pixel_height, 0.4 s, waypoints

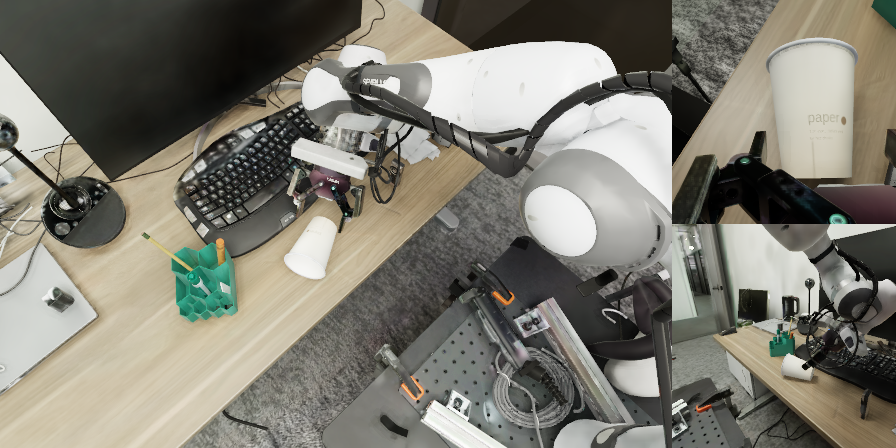R -25 787 392, -24 74 -63, -93 0 36, 88. Camera 857, 1 89 45, 100 -1 0

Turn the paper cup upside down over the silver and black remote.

R319230054501500500500
